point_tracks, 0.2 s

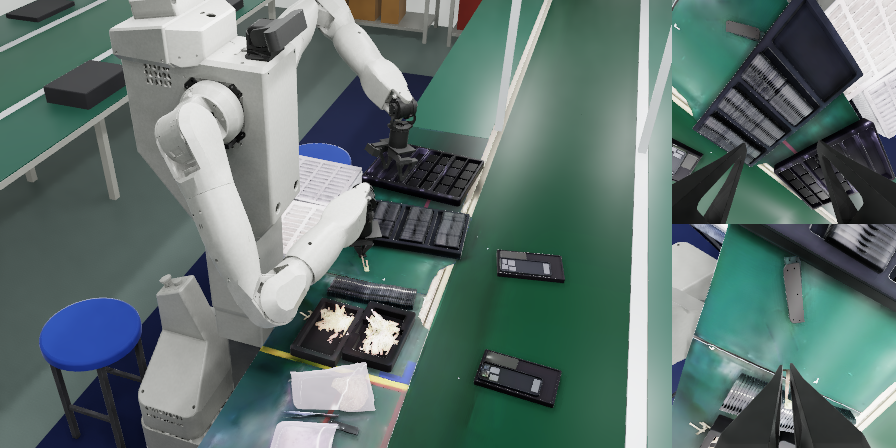R 73 83 2068, -1 72 70, 99 -10 12, 9. L 180 -164 2201, -8 85 53, -49 -49 72, 84. Camera 1299, 0 -83 -56
0: (362.4, 222.7, 1.985)
1: (356.2, 253.0, 2.067)
2: (365.9, 252.0, 2.070)
10: (399.0, 135.6, 2.138)
11: (385.1, 163.8, 2.238)
12: (403.7, 178.5, 2.164)

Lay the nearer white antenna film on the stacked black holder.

0: (362.3, 214.3, 2.018)
1: (356.9, 246.0, 2.095)
2: (365.3, 244.8, 2.099)
